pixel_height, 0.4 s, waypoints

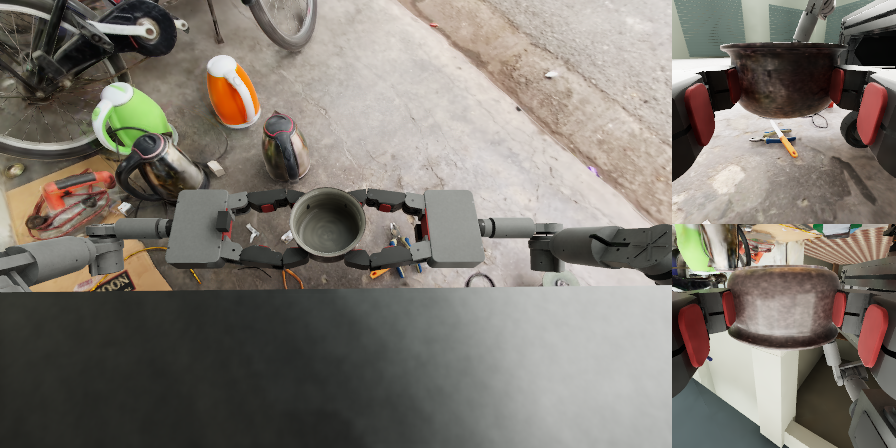R 34 669 290, -100 1 0, 0 -1 -100, 106. L -71 665 290, 100 1 1, 1 5 -100, 106. Base. Camera 955, 0 91 41, 100 0 0

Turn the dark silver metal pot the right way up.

R350229276500500498500 L304229280500500502499 B500500500
